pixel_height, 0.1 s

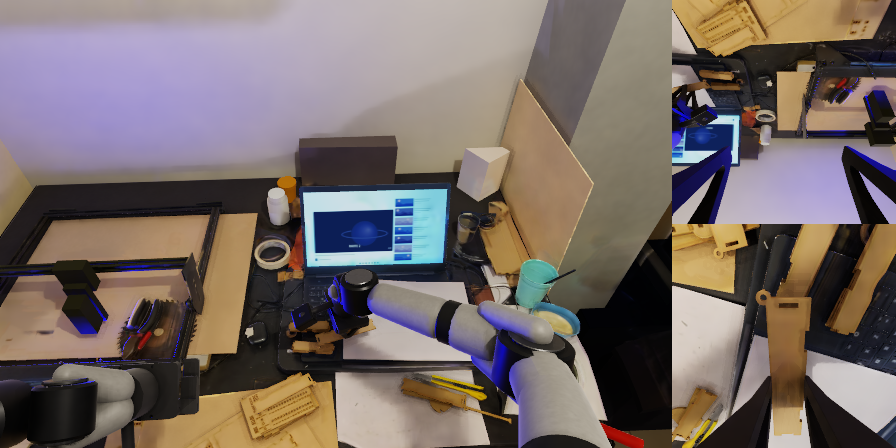R 7 830 513, -1 100 1, -31 -1 95, 24. L -256 595 285, -3 84 54, -100 0 -5, 89. Camera 926, -1 70 71, 100 2 0

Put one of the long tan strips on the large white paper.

R373314091500519499476 L163382332
